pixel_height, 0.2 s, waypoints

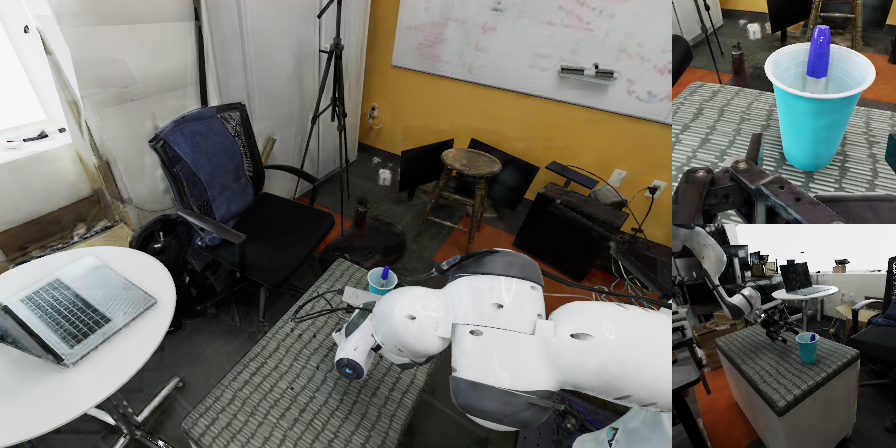R 177 857 702, 29 36 88, 95 0 -32, 88. Camera 951, 4 62 78, 100 -6 0

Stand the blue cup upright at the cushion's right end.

R376300097499502500499
